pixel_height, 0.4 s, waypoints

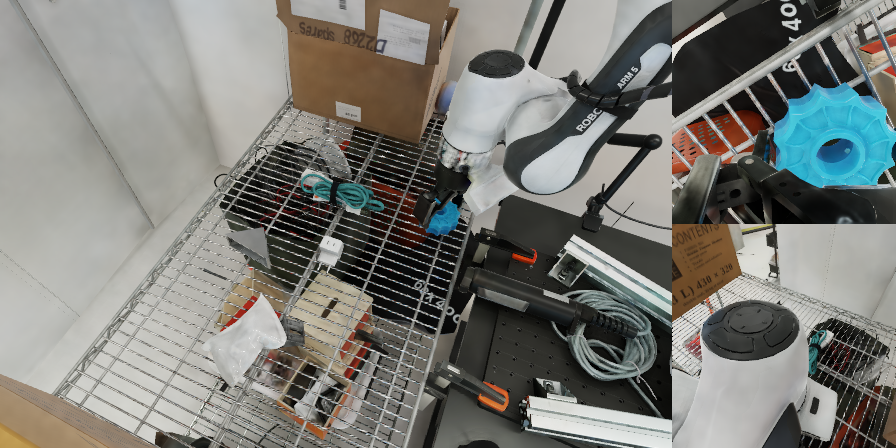R 211 661 511, -2 100 1, -81 -1 -59, 88. Camera 682, 0 80 60, 100 0 0

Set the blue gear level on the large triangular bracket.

R437217012498498498460
